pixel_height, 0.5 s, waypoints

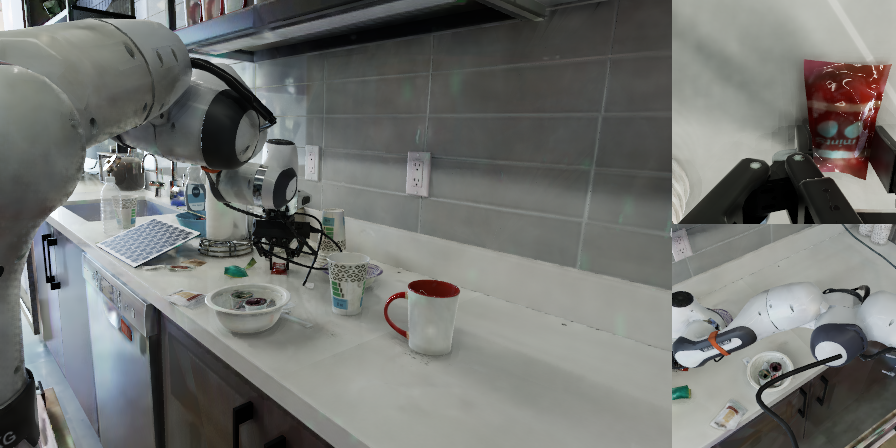R -139 352 1157, -3 95 31, -100 -1 -7, 39. Camera 366, 1 20 98, 100 -3 0

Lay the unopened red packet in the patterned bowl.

R279264014501500499501
